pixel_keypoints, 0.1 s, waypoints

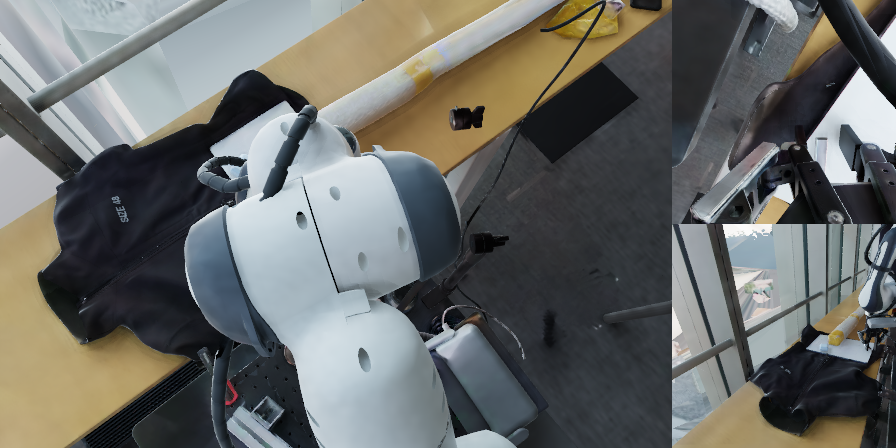R -5 -8 1117, -1 32 95, -92 -37 12, 34. Camera 1091, 0 -31 -95

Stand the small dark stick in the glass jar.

R499462498503496500494491497
